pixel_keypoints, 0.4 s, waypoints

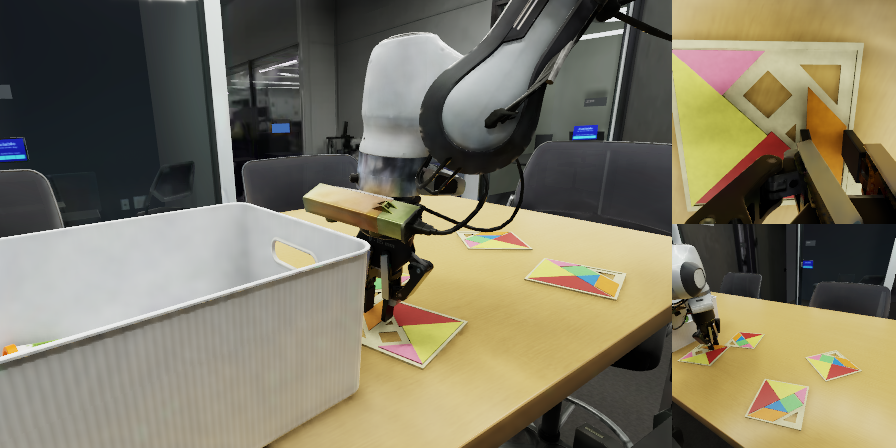R 59 117 556, -7 95 32, -78 -25 57, 29. Camera 273, -2 -97 -26

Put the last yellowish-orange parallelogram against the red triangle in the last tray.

R572510489570637500558629472
